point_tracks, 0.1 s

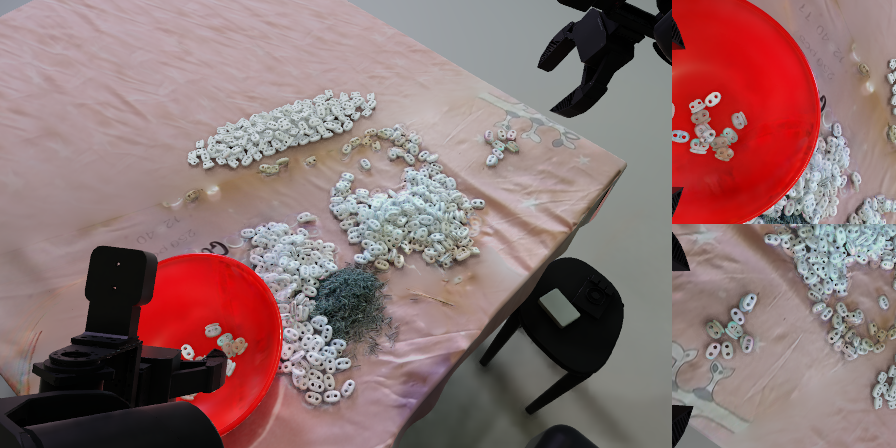R 334 -205 837, -40 47 79, 2 -85 52, 94. L -188 151 610, 3 4 100, 99 11 -4, 94. Camera 722, -1 -53 -85
0: (603.3, 40.8, 0.742)
1: (550.6, 123.5, 0.807)
2: (537.1, 72.1, 0.867)
10: (132.7, 378.3, 0.490)
11: (223.8, 358.2, 0.608)
12: (128.1, 346.6, 0.612)

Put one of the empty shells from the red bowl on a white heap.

0: (603.6, 40.4, 0.742)
1: (550.8, 123.0, 0.806)
2: (537.4, 71.7, 0.866)
10: (127.1, 373.5, 0.496)
11: (220.4, 359.7, 0.611)
12: (126.9, 345.3, 0.619)
